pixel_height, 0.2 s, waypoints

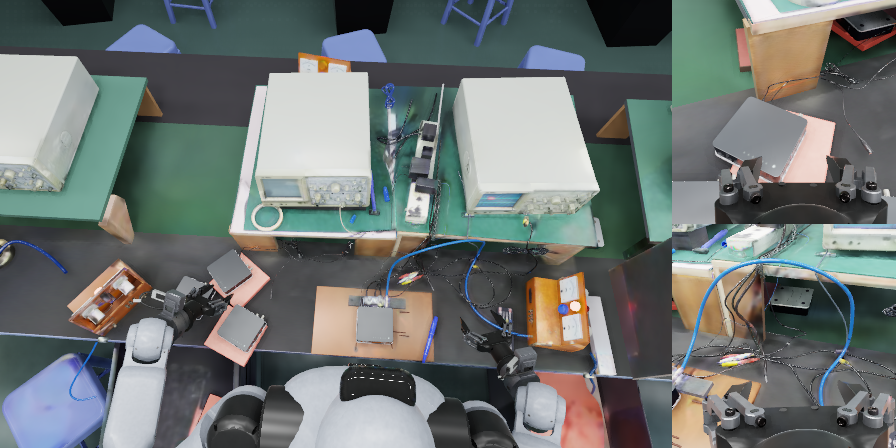R 386 1149 249, -18 56 81, 98 0 21, 90. L -342 1193 330, 32 74 59, 91 -7 -41, 69. Camera 1307, 0 91 42, 100 0 0

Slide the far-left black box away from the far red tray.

L216286102490505500486
